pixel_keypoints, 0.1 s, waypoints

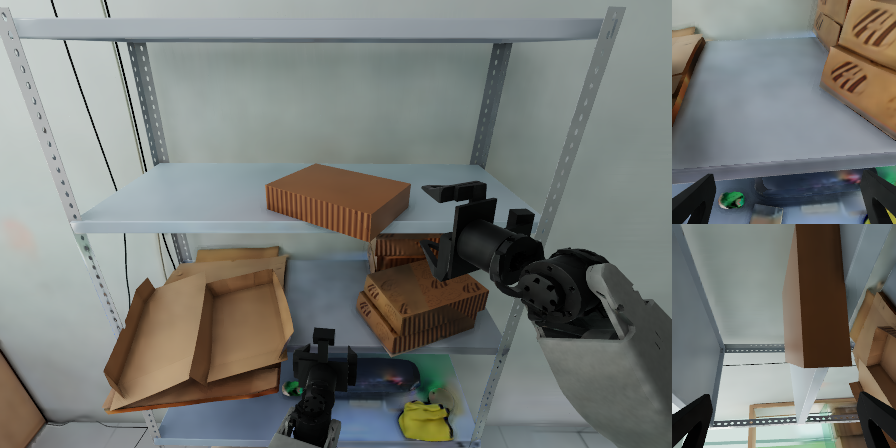R 142 -10 510, -42 -35 84, 3 92 40, 89. L -17 291 766, 11 -23 97, 99 5 -10, 89. Base. Head 0 28. Camera 664, 0 -88 -47

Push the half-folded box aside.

R654538502594442504589536500 L485742500516690500469684500 B505499499 E500495
